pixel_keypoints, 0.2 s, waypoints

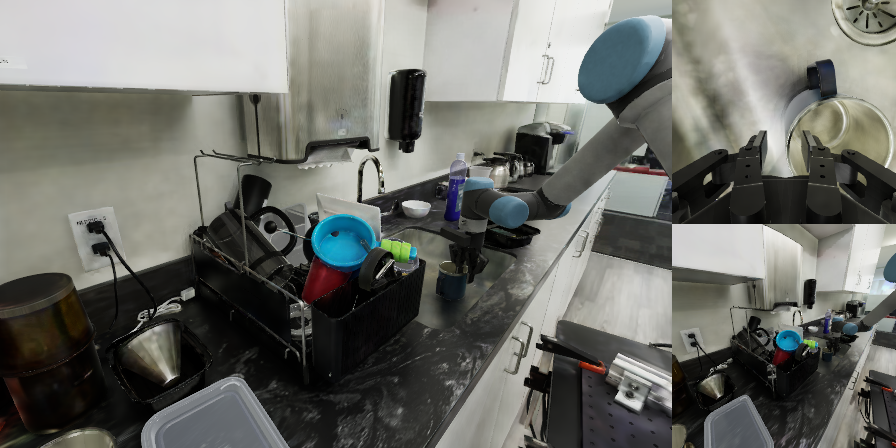R 398 158 1004, 0 94 35, -45 -31 84, 32. Camera 588, 0 -94 -34

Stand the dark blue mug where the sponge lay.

R633523500630579514625574487
